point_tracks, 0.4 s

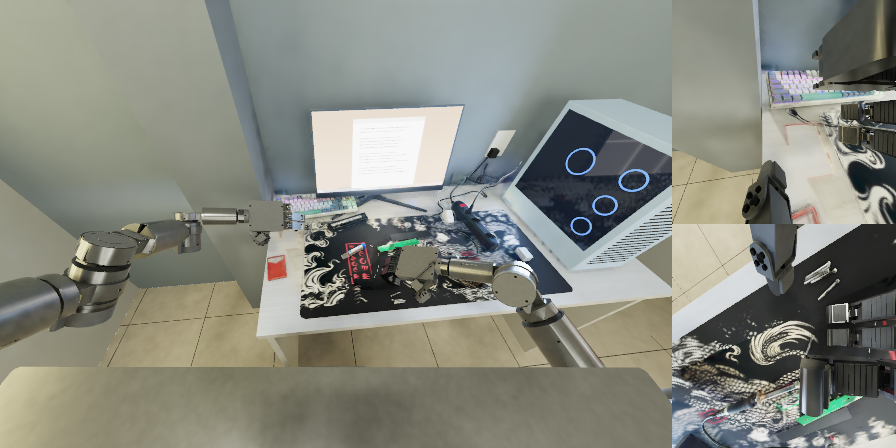R 229 192 714, 28 72 64, 49 47 -74, 59, tips -60 -58 142, -74 -124 140, -51 -145 140, -6 -90 64. L -203 18 824, -23 35 91, 82 -43 37, 89, tips -60 65 141, -78 163 130, -56 190 129, -11 105 32. Base. Camera 686, 1 -69 -72
0: (406.3, 262.0, 0.638)
1: (400.5, 277.4, 0.744)
2: (418.9, 294.2, 0.685)
3: (-0.060, -0.058, 0.142)
4: (-0.074, -0.124, 0.140)
5: (-0.051, -0.145, 0.140)
6: (-0.006, -0.090, 0.064)
10: (280.1, 216.5, 0.715)
11: (293.3, 222.5, 0.845)
12: (265.7, 235.7, 0.804)
13: (-0.060, 0.065, 0.141)
14: (-0.078, 0.163, 0.130)
15: (-0.056, 0.190, 0.129)
16: (-0.011, 0.105, 0.032)
base: (0.000, 0.000, 0.000)

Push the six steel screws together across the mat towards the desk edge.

0: (409.2, 259.0, 0.643)
1: (401.3, 274.0, 0.751)
2: (422.6, 289.0, 0.696)
4: (-0.073, -0.123, 0.140)
10: (280.0, 216.4, 0.715)
11: (293.4, 222.3, 0.845)
12: (265.4, 235.8, 0.804)
13: (-0.060, 0.065, 0.140)
